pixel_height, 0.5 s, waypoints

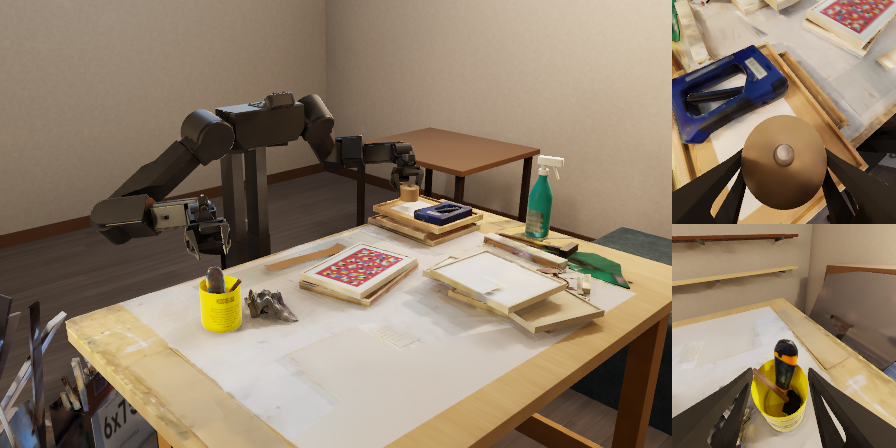R -304 618 1487, 31 27 -91, -95 7 -30, 62. L 260 696 2229, 10 72 -69, -99 0 -14, 68. Camera 806, 0 34 94, 100 0 0

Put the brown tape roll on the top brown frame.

R212252189500500501502 L409197094498498499460
